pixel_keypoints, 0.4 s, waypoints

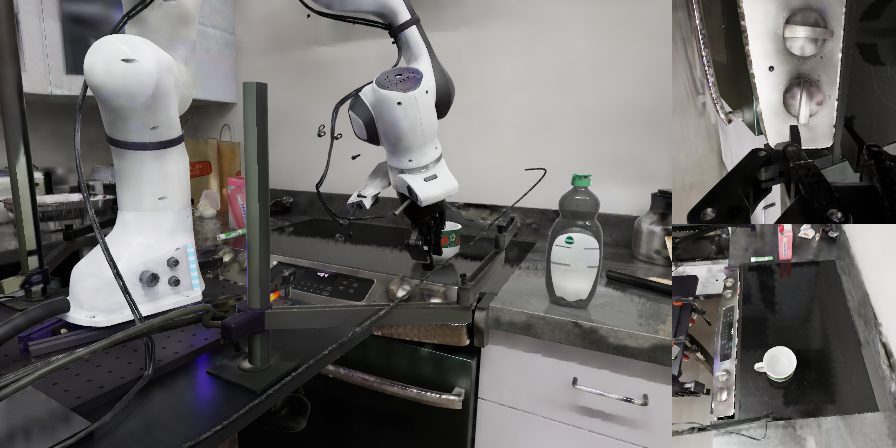R 180 62 825, 26 80 55, 48 -60 64, 40. Camera 295, 0 -98 -19

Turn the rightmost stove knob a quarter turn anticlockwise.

R583464491586559495596531490
